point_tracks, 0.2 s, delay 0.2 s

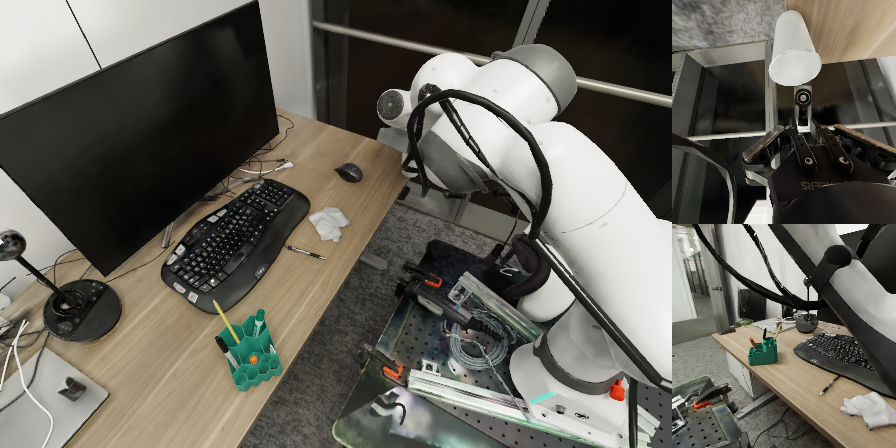R 272 -331 1134, 42 -15 90, -84 -45 32, 28. Camera 837, 0 -65 -76
0: (412.0, 116.4, 1.026)
1: (427.3, 123.8, 1.126)
2: (413.7, 118.4, 1.142)

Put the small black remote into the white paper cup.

0: (417.6, 118.5, 1.014)
1: (425.1, 123.6, 1.123)
2: (419.2, 121.5, 1.128)
